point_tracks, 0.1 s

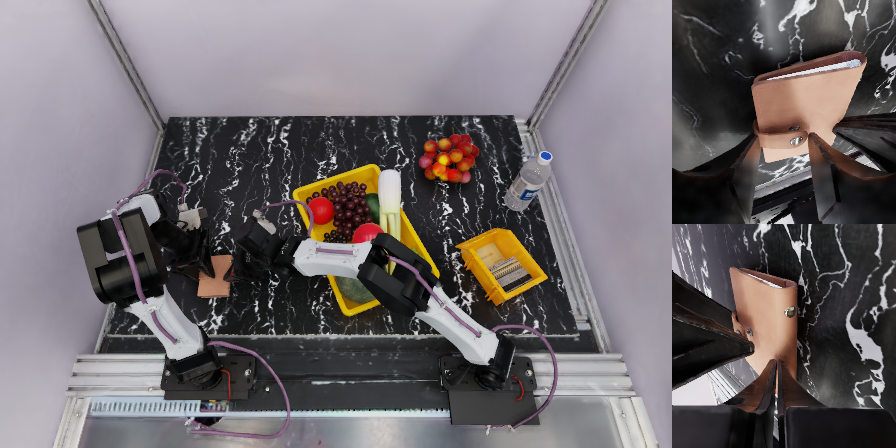R -262 125 1013, -70 13 71, 70 35 63, 0. L -326 121 1019, 37 48 79, 93 -21 -31, 38. Camera 963, -1 -50 -86
0: (256.9, 272.8, 0.928)
1: (226.0, 273.7, 1.007)
2: (233.0, 276.0, 1.019)
10: (170.5, 252.5, 0.923)
11: (213.9, 271.0, 1.009)
12: (194.5, 275.0, 1.028)

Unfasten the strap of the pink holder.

0: (258.8, 275.1, 0.936)
1: (229.4, 276.9, 1.017)
2: (236.4, 279.1, 1.029)
10: (163.2, 254.1, 0.931)
11: (210.6, 270.4, 1.007)
12: (197.5, 274.6, 1.029)
